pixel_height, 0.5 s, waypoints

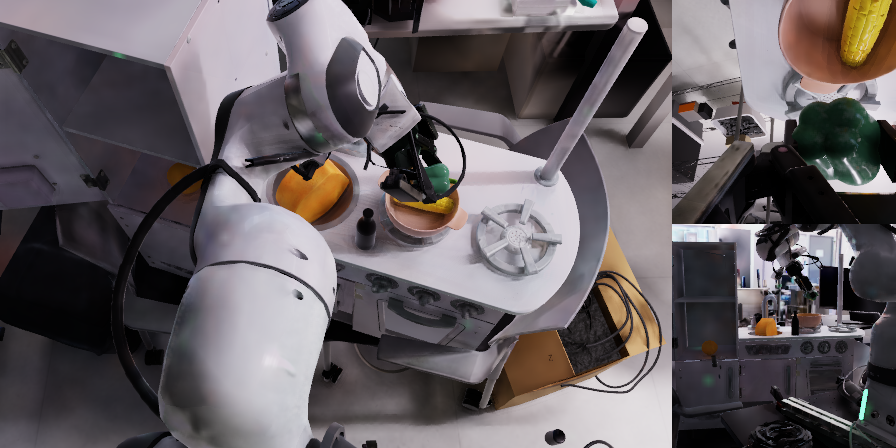R 137 736 434, 54 83 -15, 28 0 96, 53. Camera 904, 0 89 45, 100 0 0

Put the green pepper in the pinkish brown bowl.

R423203093499507500460
